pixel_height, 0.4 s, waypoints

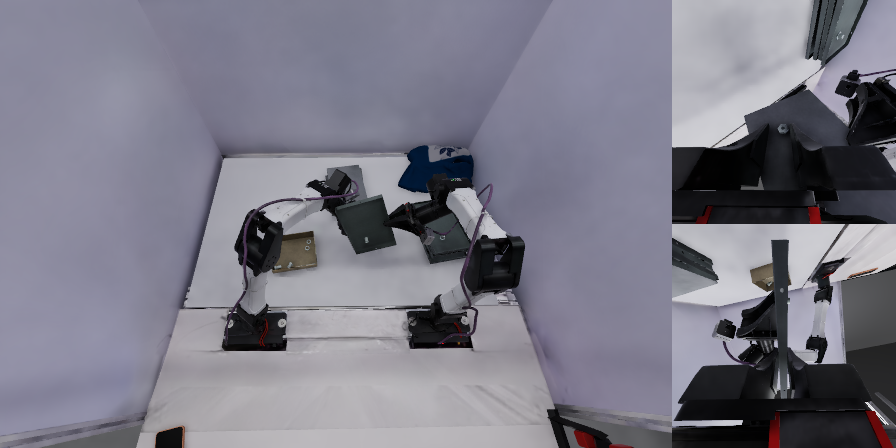R 163 738 429, -80 58 -12, 2 -18 -98, 12. L 93 819 433, 71 69 -16, 71 -70 12, 36. Camera 969, 0 87 50, 100 0 0

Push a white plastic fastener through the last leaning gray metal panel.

R388223231500500500488 L361224158501501497502
